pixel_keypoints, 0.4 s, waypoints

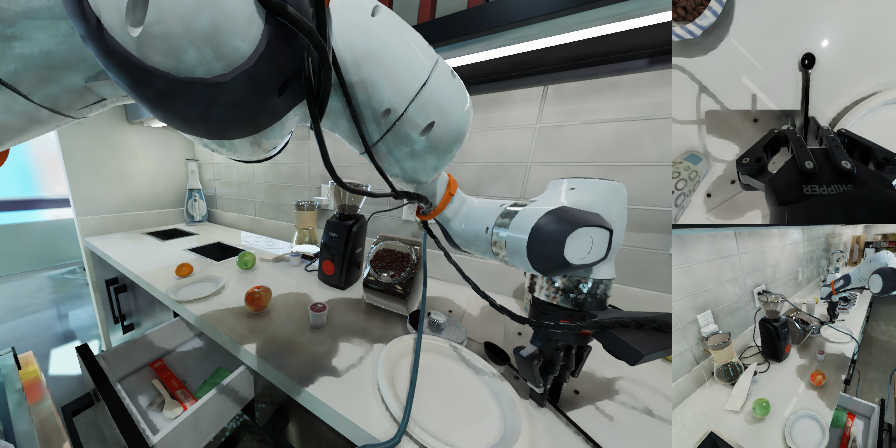R 347 282 353, -2 99 15, -97 2 -24, 30. Camera 355, 4 -98 -21

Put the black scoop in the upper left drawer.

R717652497709749488700753508
